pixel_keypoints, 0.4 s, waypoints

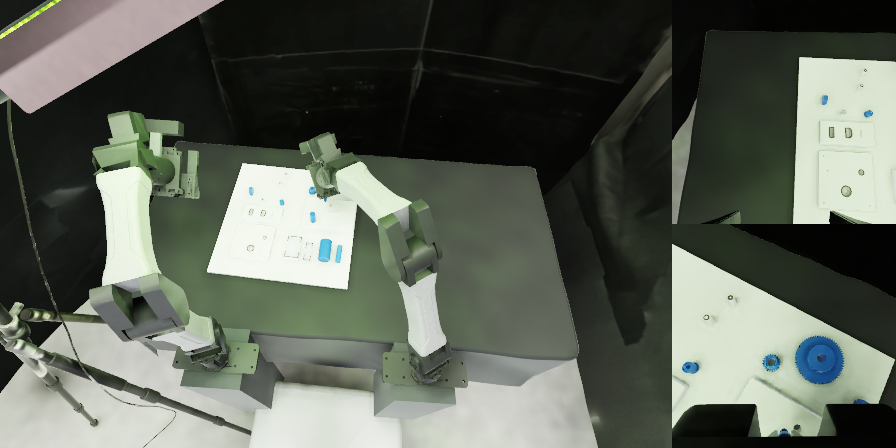R -30 -82 1044, -22 -4 97, 93 -32 20, 10. L -358 -69 848, 3 -5 100, 100 7 -2, 74. Camera 932, 1 -52 -86

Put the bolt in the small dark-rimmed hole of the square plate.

R478455438464463444471459444 L318453500365458500325453500
